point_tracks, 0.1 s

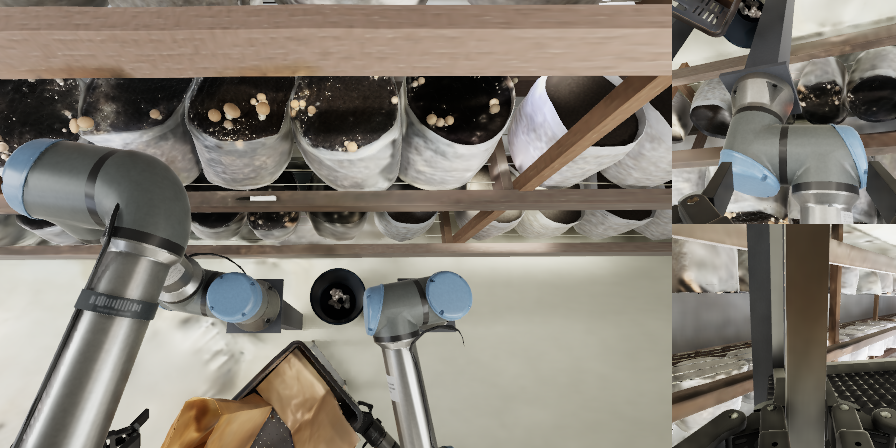R 39 696 1209, -72 -63 30, -69 68 -25, 24. L -390 337 580, 21 -22 95, -96 -21 16, 87. Camera 1931, 0 -35 -94
0: (369.2, 428.0, 1.173)
1: (349.8, 398.1, 1.214)
2: (342.1, 407.3, 1.203)
10: (59.2, 466.7, 0.466)
11: (102.7, 395.9, 0.589)
12: (152.0, 413.5, 0.572)

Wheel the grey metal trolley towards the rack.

0: (373.4, 422.9, 1.180)
1: (350.7, 397.2, 1.216)
2: (347.4, 401.6, 1.210)
10: (59.2, 466.5, 0.466)
11: (102.7, 395.7, 0.589)
12: (152.0, 413.4, 0.572)
